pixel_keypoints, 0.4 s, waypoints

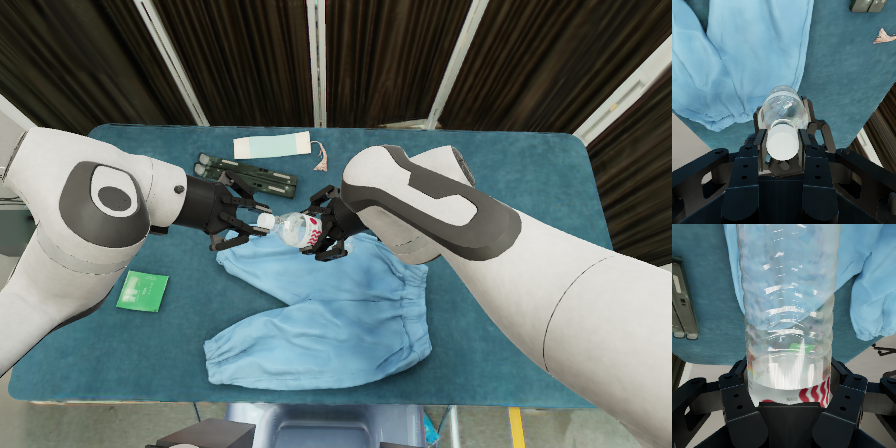R -61 18 725, -75 31 59, 11 93 -36, 59. L -132 -7 638, 65 20 73, 6 -97 22, 27. Camera 865, 1 -36 -93

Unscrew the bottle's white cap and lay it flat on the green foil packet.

R516484498469500489470528508 L363468507428486501426502510
